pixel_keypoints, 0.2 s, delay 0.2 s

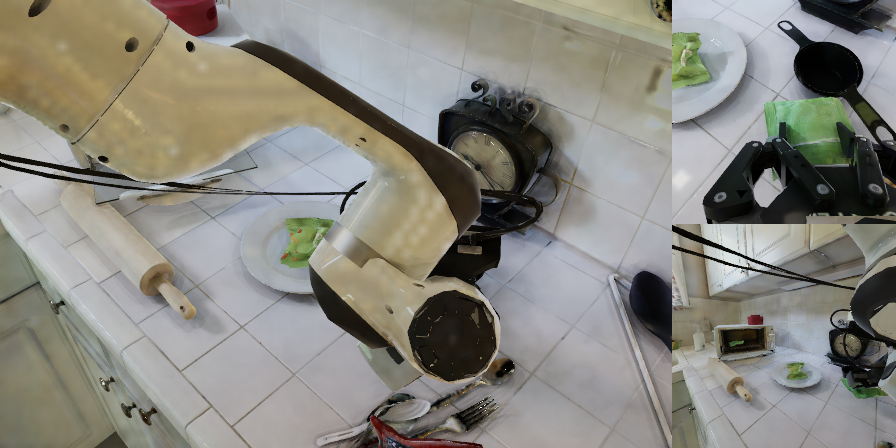R 127 112 778, 10 7 99, 99 10 -11, 57. Camera 659, 0 -74 -67

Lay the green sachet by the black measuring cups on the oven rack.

R567567499548562496575565504
